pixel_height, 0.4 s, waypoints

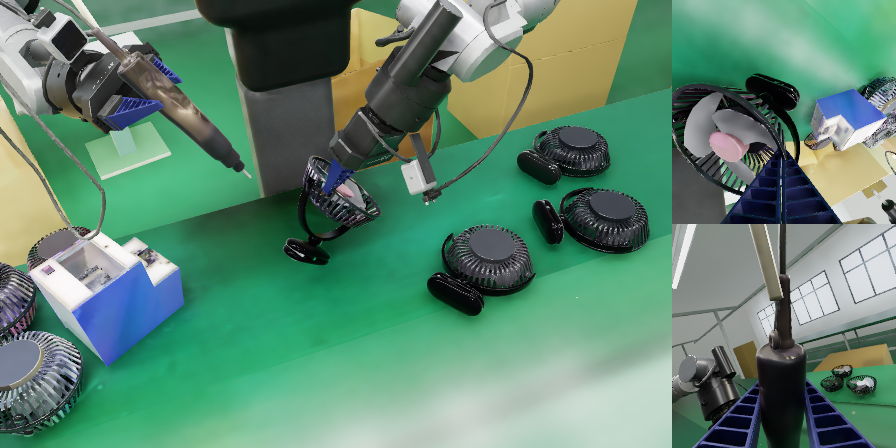R -216 296 553, 74 -33 -59, -48 35 -80, 37. L -41 504 614, -54 84 -3, -56 -38 -74, 4. Camera 700, -4 68 73, 100 6 0

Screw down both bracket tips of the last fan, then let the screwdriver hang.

R165091404500500500463 L304193214485521513496
